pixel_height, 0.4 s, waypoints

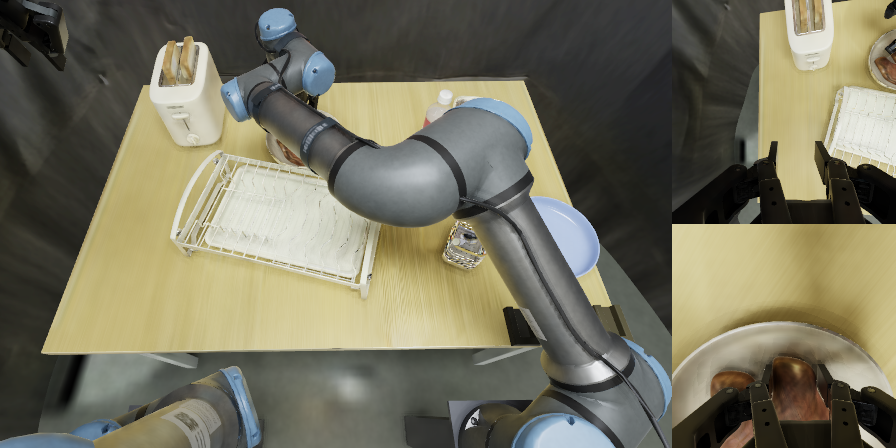R -105 730 704, 5 100 4, 79 -7 61, 46. L -402 302 422, -18 95 27, 98 18 2, 38. Camera 745, 0 88 48, 100 0 0

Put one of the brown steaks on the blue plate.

R301129014500500500458 L040058443500500500501
